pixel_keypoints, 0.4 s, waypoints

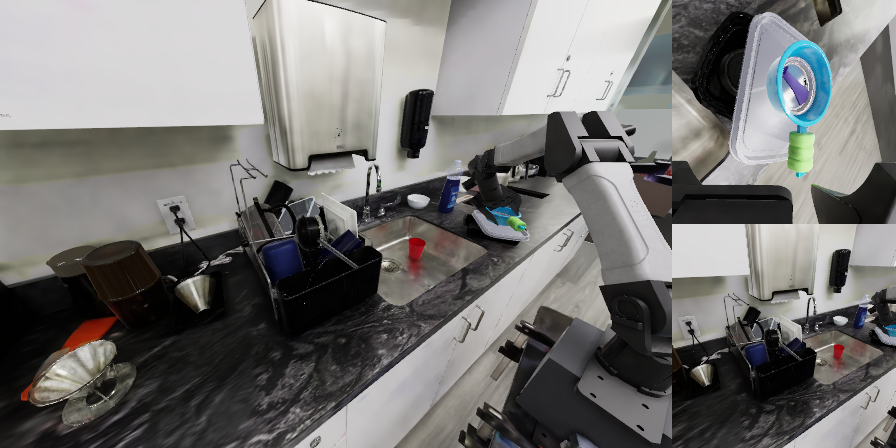R 601 -21 740, 63 56 53, 77 -53 -34, 64. Camera 620, -1 -88 -47

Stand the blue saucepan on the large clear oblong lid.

R663451478657495486686472477
